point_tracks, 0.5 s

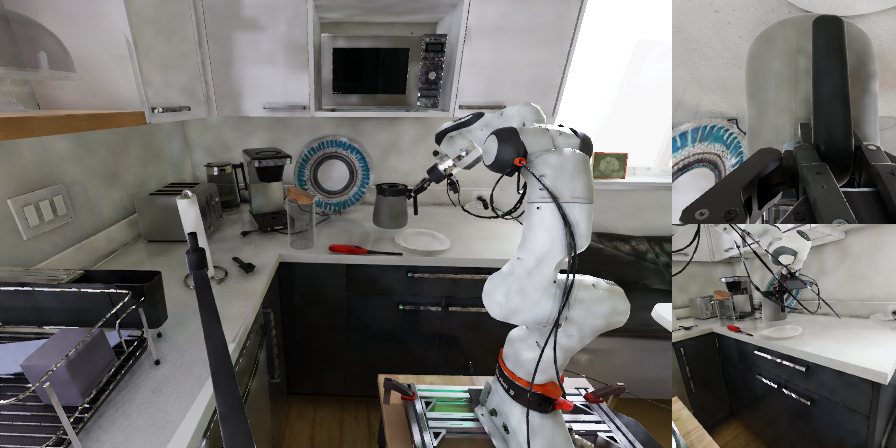R 312 -120 1269, -66 58 47, -32 34 -88, 25. Camera 559, 0 -92 -38
0: (433.0, 177.0, 1.213)
1: (410.4, 194.3, 1.289)
2: (409.3, 197.0, 1.249)

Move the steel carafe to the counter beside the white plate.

0: (454.0, 178.5, 1.175)
1: (429.4, 195.7, 1.250)
2: (428.6, 197.0, 1.233)
